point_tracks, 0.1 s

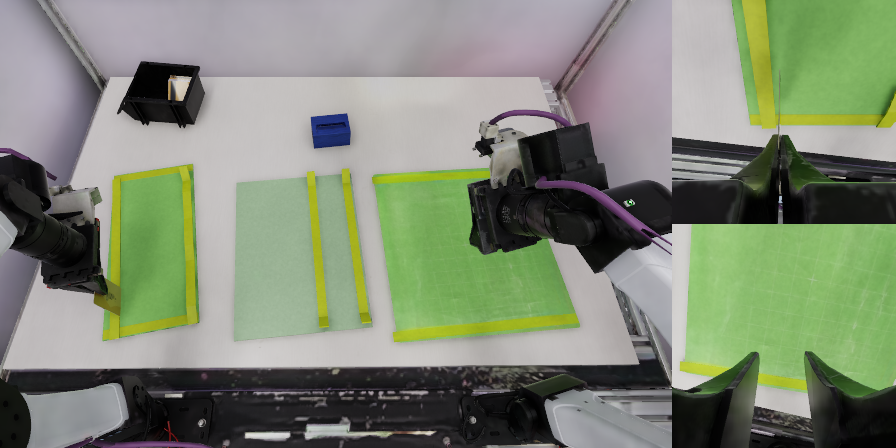R 233 14 600, -15 -5 99, 96 -25 13, 35. L -394 103 641, -2 37 93, 98 -18 10, 0. Camera 709, 1 -45 -89
0: (536.2, 240.5, 0.481)
1: (469.1, 237.5, 0.596)
2: (501.3, 228.6, 0.603)
10: (52.6, 266.8, 0.530)
11: (106.6, 284.4, 0.642)
12: (93.9, 286.8, 0.640)

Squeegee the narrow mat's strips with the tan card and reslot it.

0: (536.0, 240.6, 0.481)
1: (468.6, 237.8, 0.596)
2: (501.3, 228.7, 0.604)
10: (56.6, 267.7, 0.536)
11: (108.4, 286.3, 0.648)
12: (96.0, 288.6, 0.645)
